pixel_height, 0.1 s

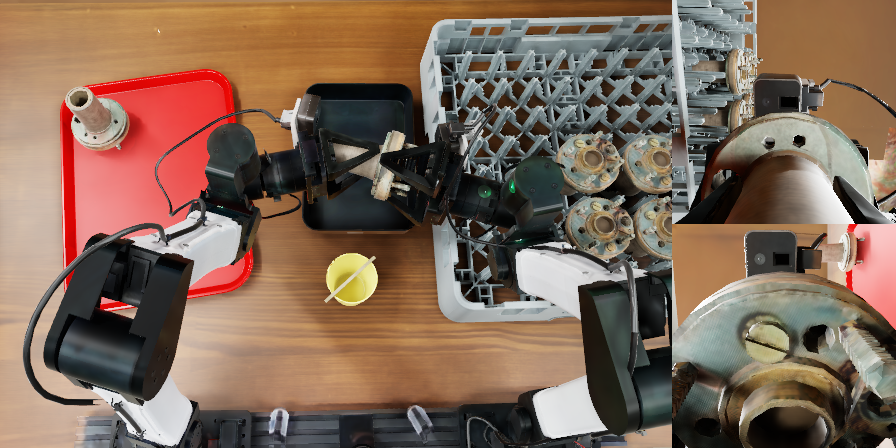R 70 698 287, -96 1 27, 0 100 -1, 95. L 45 698 313, 98 2 20, 1 -100 2, 46. Camera 909, 0 95 30, 100 0 0

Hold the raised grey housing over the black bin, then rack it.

R396170210499505500501 L376166210499506500454
